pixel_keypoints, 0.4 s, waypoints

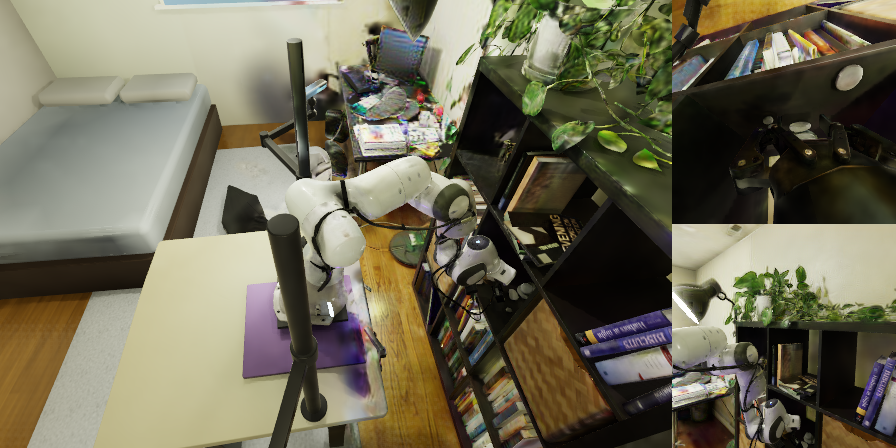R 647 270 1295, 51 61 61, 10 -74 66, 68. Camera 1156, 0 -69 -72

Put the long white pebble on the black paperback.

R664575505674610506668586502
